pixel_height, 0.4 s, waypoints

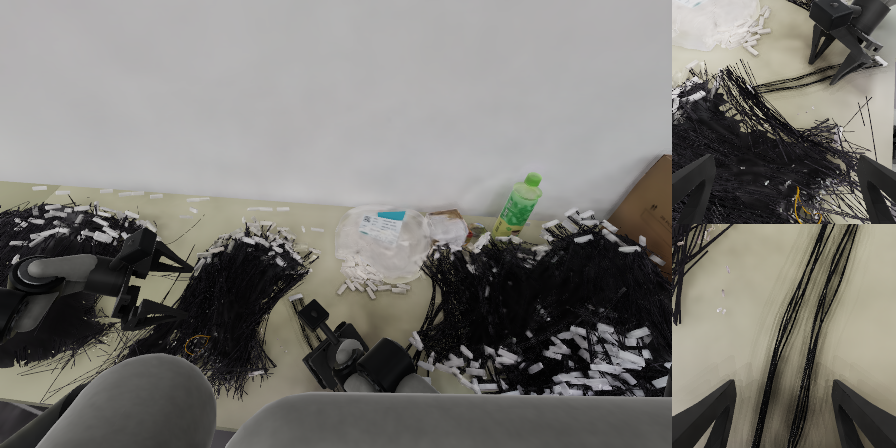R -27 663 276, -42 81 41, 70 1 71, 61. L -261 491 310, 80 58 15, 18 0 -98, 90. Base. Camera 687, 0 72 69, 100 0 0

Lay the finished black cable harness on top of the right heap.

R323353014500500500501 L183291196500500500499
